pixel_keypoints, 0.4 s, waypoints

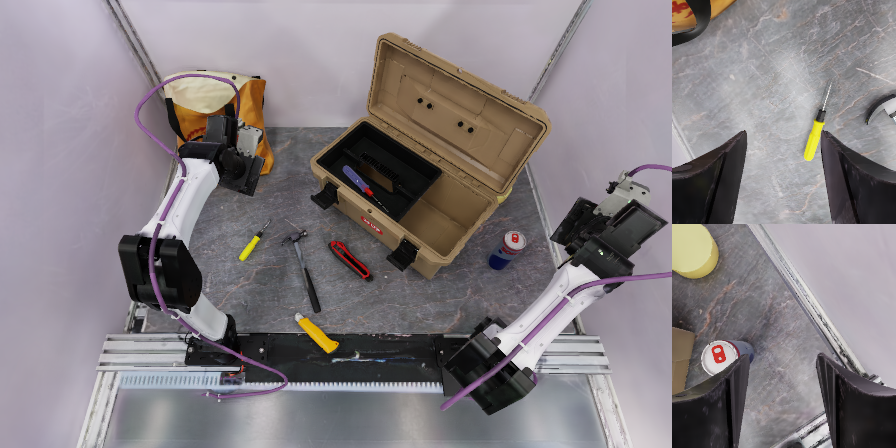R 509 23 778, 44 -32 84, 85 46 -27, 56. L -245 -99 950, 5 -2 100, 94 33 -4, 57. Camera 954, -3 -49 -87

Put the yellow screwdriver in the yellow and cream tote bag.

R747549500721503501761530499 L395465542426492527400473540
